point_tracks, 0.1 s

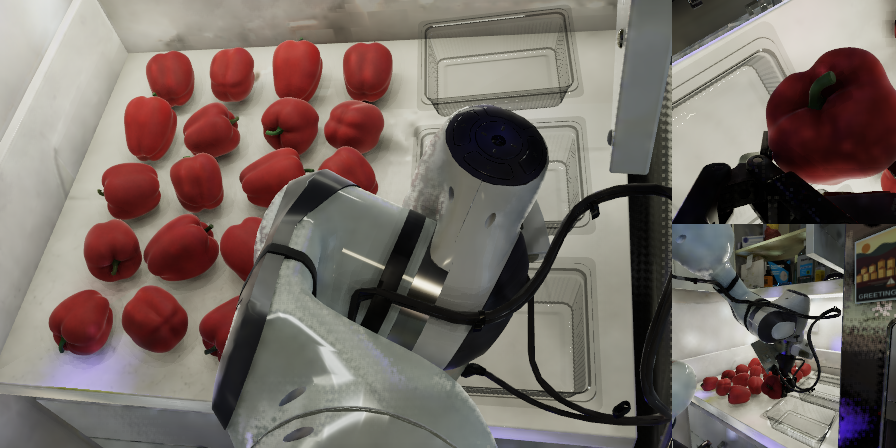R 79 82 815, -8 40 91, -81 -56 17, 76. Camera 848, -21 -56 -80
0: (431.1, 261.4, 0.705)
1: (446.3, 326.4, 0.807)
2: (372.6, 275.2, 0.823)

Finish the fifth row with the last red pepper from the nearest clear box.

0: (389.3, 257.0, 0.712)
1: (397.4, 308.7, 0.818)
2: (352.0, 284.8, 0.826)
